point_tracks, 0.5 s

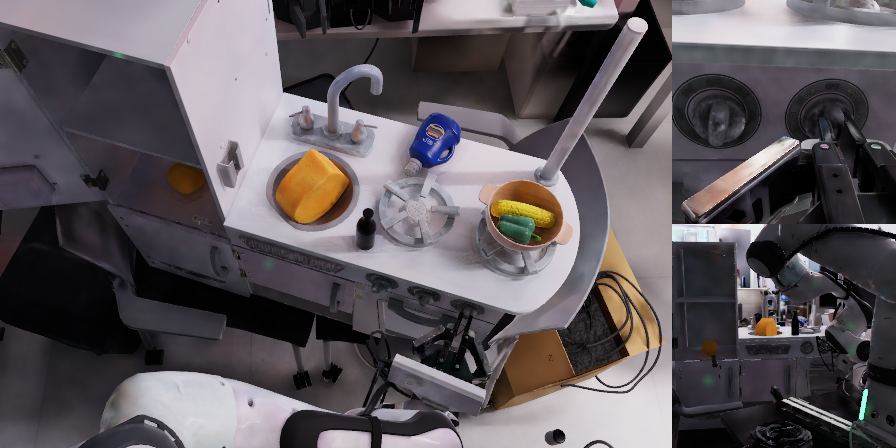R 212 163 982, 41 -72 56, 91 32 -25, 12. Camera 904, 0 -45 -89
0: (441.4, 384.9, 0.914)
1: (454.4, 318.4, 0.986)
2: (473.0, 325.4, 0.978)

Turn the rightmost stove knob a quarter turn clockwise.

0: (440.8, 387.3, 0.923)
1: (459.1, 318.8, 0.980)
2: (467.7, 325.2, 0.985)
